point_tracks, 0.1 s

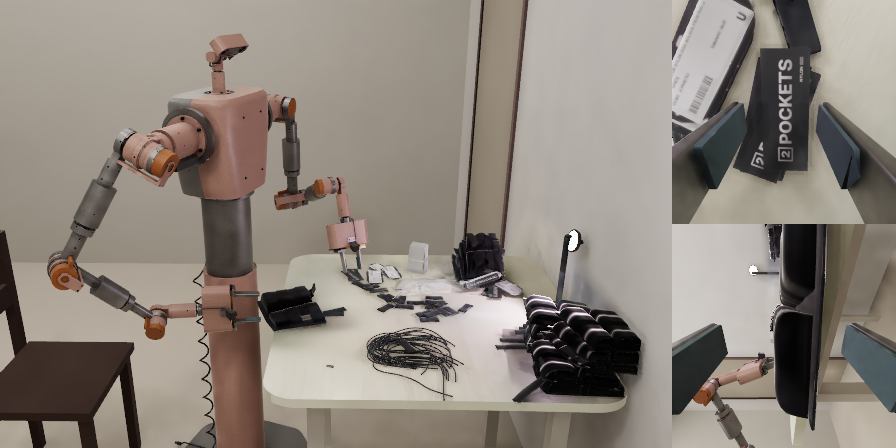R -243 252 1901, 99 -4 12, 0 94 34, 78. L 56 150 2165, 14 99 4, -90 15 -42, 49. Camera 917, 0 -94 -34
0: (215.8, 309.0, 1.887)
1: (255.2, 292.2, 1.885)
2: (256.5, 321.2, 1.917)
10: (347.3, 233.0, 2.160)
11: (343.5, 269.0, 2.151)
12: (361.0, 265.5, 2.179)

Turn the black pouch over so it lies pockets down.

0: (224.0, 310.3, 1.892)
1: (263.3, 293.4, 1.890)
2: (264.6, 322.2, 1.923)
10: (347.8, 232.7, 2.160)
11: (344.0, 268.7, 2.151)
12: (361.7, 265.1, 2.180)
